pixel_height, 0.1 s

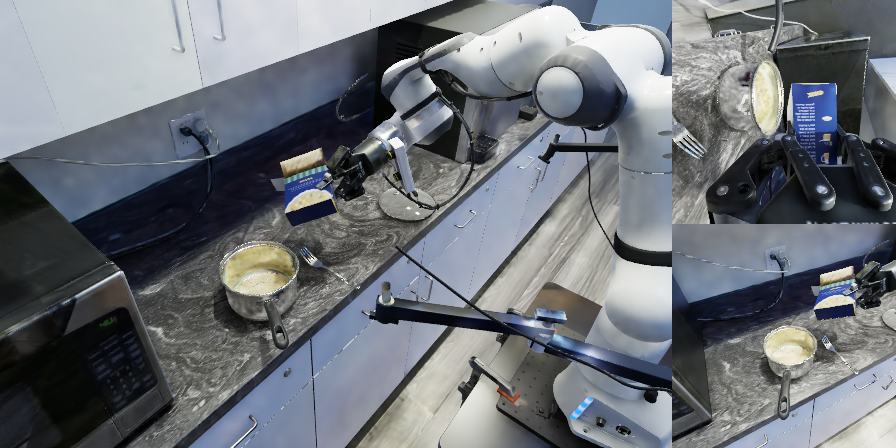R -23 576 844, -73 32 -61, -30 -94 -13, 41. Camera 798, 0 62 79, 100 0 0

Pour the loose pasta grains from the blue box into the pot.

R348191201559487519484
